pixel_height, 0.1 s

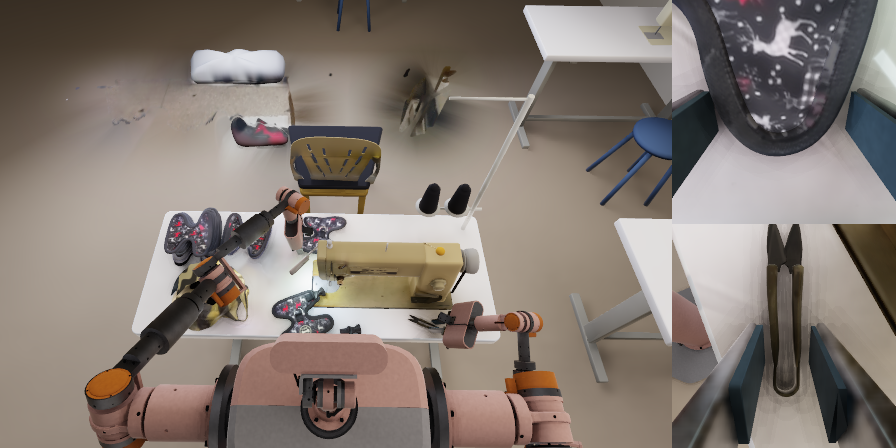R 325 1256 411, -50 83 23, 42 0 91, 23. L -123 1263 719, 11 99 -2, 3 -3 -100, 65. Camera 1276, 0 84 54, 100 -1 0

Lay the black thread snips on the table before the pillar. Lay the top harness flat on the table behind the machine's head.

R435326020500500500507 L301243014500500500511
